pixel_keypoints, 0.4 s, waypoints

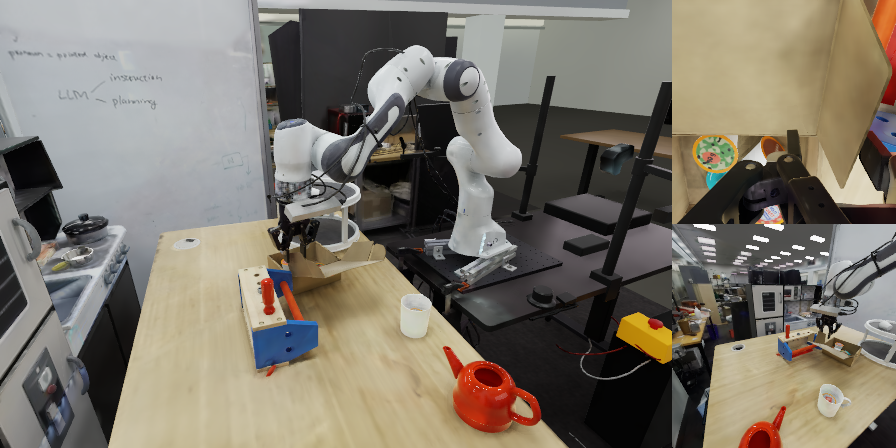R -108 84 993, -2 91 40, -83 21 -51, 45. Camera 610, 0 -92 -39

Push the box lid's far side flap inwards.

R466479511480537511456547509
